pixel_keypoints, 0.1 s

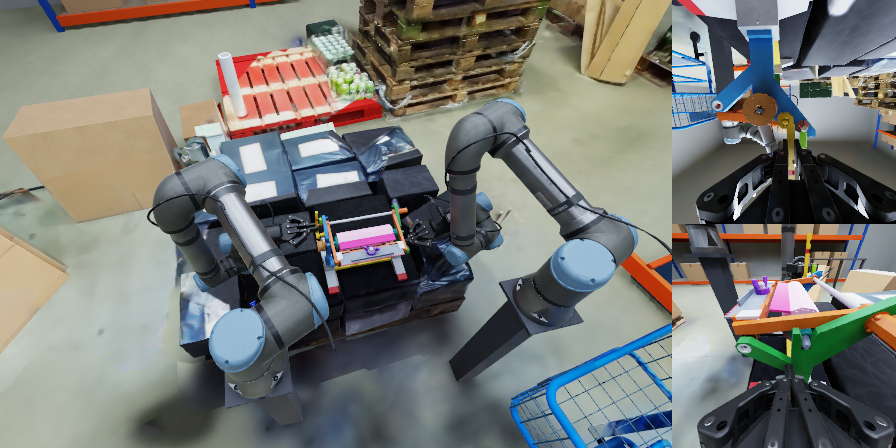R 260 68 1243, -84 46 29, -22 -78 59, 0. L -76 12 1161, 98 -18 12, -21 -78 59, 12. Camera 1146, -1 -61 -79

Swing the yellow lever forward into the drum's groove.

R598505500569530500568524500 L446514501479502497480509503
